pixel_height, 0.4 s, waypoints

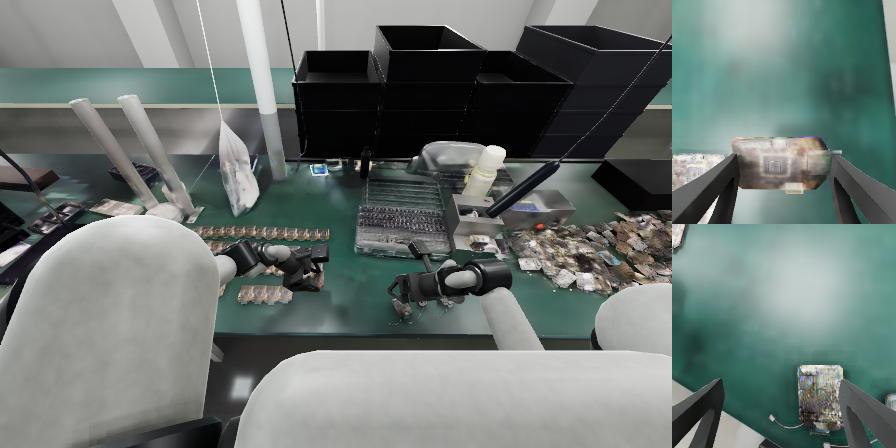R 174 610 343, -47 81 34, 88 38 29, 69. L -54 613 375, 60 80 0, -2 1 -100, 54. Base. Camera 694, 0 72 69, 100 0 0

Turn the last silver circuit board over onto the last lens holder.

R397289089491506532501 L328278092499499470490 B500500500
